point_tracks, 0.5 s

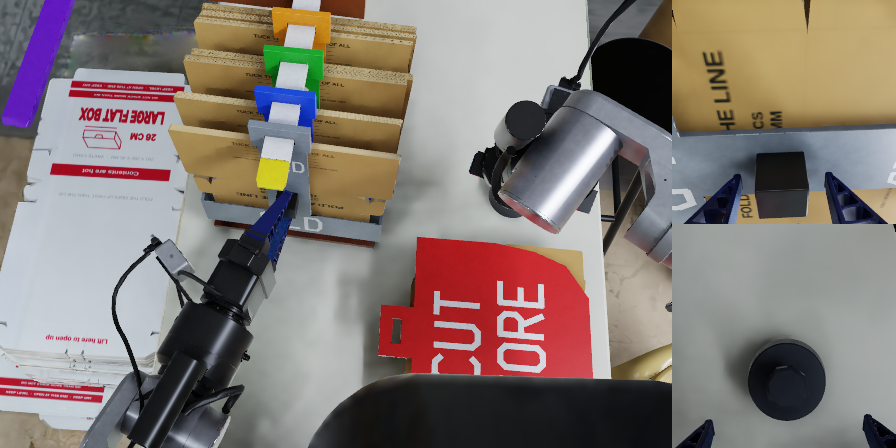R 248 -53 885, 14 -5 99, 93 34 -12, 84. L -61 -22 813, 39 -85 35, 0 -38 -93, 49. Camera 891, 0 -36 -93
0: (536.9, 183.2, 0.766)
1: (485.4, 171.7, 0.891)
2: (561.1, 197.4, 0.878)
10: (242.0, 293.4, 0.771)
11: (283.6, 194.4, 0.781)
12: (287.6, 217.1, 0.845)

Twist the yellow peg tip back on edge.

0: (536.9, 183.2, 0.766)
1: (485.1, 171.6, 0.891)
2: (561.3, 197.5, 0.878)
10: (202.4, 315.5, 0.715)
11: (265.2, 217.4, 0.718)
12: (271.4, 239.4, 0.783)
